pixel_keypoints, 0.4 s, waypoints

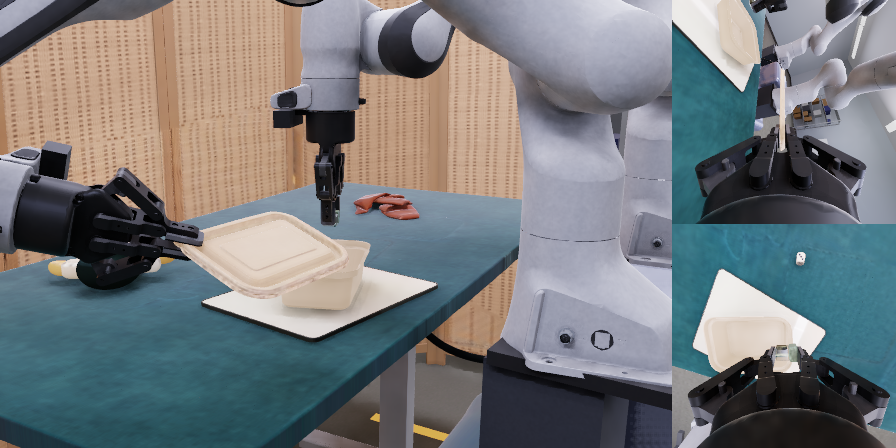R -9 -21 1098, 0 98 22, 17 -22 96, 33. L -158 18 725, 95 20 24, 29 -86 -41, 8. Camera 340, 0 -97 -22

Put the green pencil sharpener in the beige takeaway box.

R491396469490515485493511457 L227491500350514502346539498
